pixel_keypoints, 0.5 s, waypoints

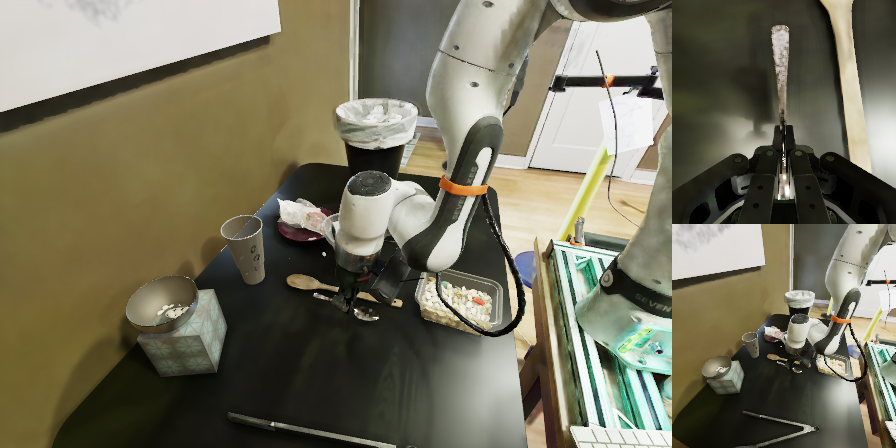R 25 192 750, -9 76 65, 51 -52 68, 6. Camera 637, -3 -80 -59

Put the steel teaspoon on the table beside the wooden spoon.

R514586515505639517509630511
